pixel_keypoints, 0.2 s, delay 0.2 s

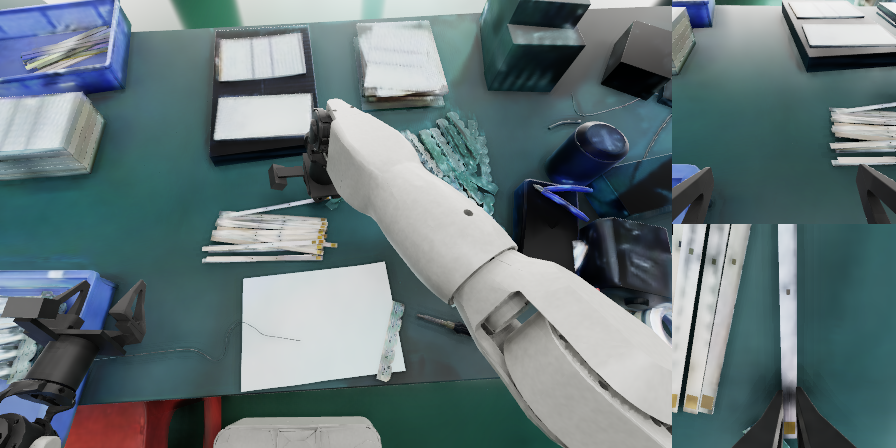R -40 -59 700, -17 45 88, -21 -89 41, 8. L -347 100 494, 3 -70 71, 100 1 -4, 89. Camera 624, 0 -42 -91

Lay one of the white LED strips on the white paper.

R489396446482457457480444453 L228714504
